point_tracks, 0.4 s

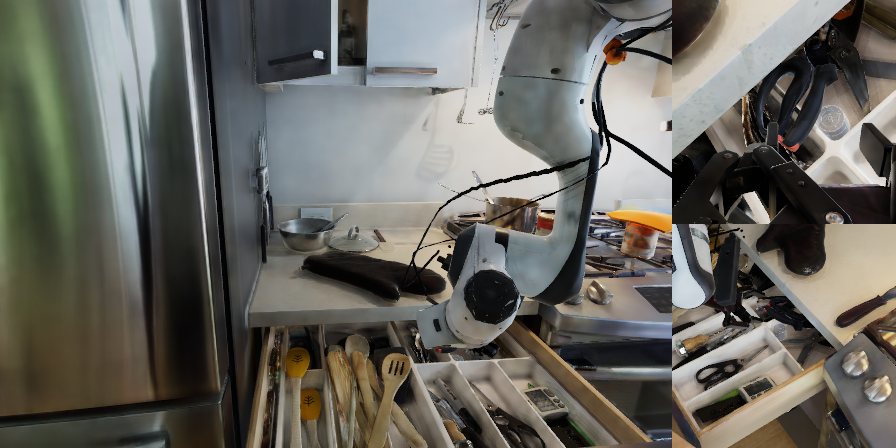R 255 246 787, 15 44 88, 79 48 -37, 63. Camera 400, 0 -96 -26
0: (464.1, 328.3, 0.680)
1: (437.6, 327.6, 0.802)
2: (473.1, 350.9, 0.771)

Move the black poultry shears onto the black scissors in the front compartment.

0: (459.8, 330.7, 0.715)
1: (435.1, 329.7, 0.836)
2: (468.7, 351.9, 0.806)
